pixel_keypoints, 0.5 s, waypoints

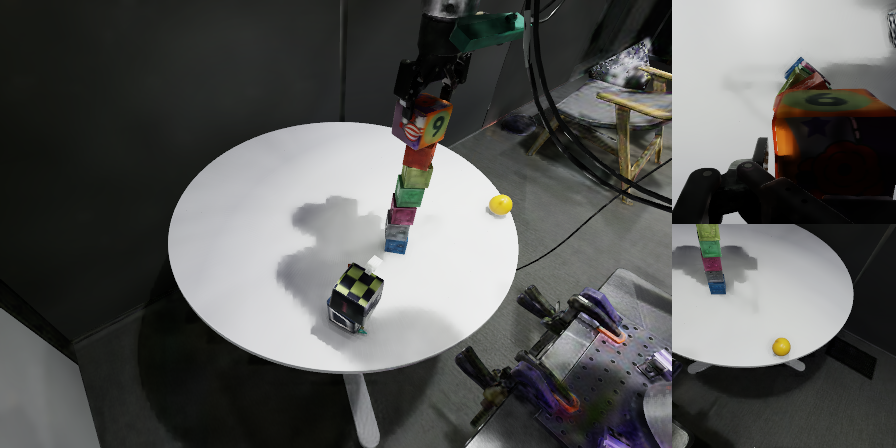R 169 -211 648, -2 70 71, -85 36 -37, 88. Camera 687, 1 -71 -71

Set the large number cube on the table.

R601238508600331496573345519
